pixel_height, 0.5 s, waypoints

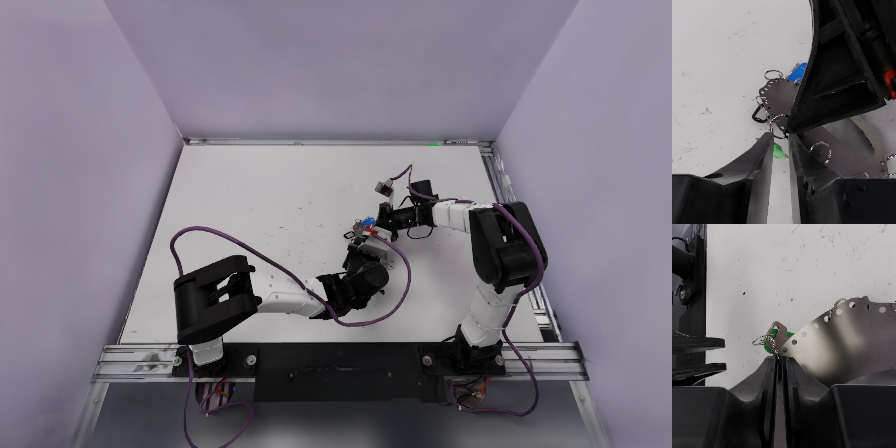R 87 768 416, -96 28 -6, 15 68 72, 2. L 69 730 378, 19 22 96, 96 18 -23, 14. Camera 854, 0 86 52, 100 0 0

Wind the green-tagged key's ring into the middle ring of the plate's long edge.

R366239086500500500498 L358247111449490516501
